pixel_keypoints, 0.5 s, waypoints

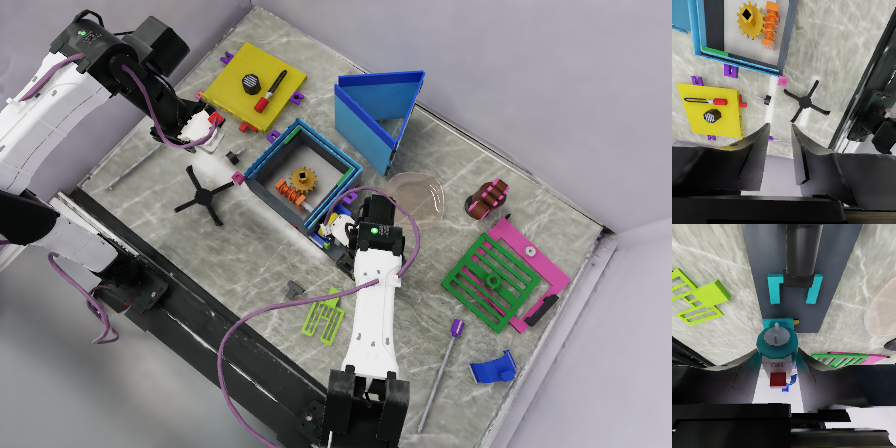R 95 113 803, 0 26 97, 64 -74 20, 52. L -270 -161 723, 39 41 83, -47 86 -21, 35. Camera 883, 0 -25 -97

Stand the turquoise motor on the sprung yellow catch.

R550551504536579506551549502 L315316500357393501370364499
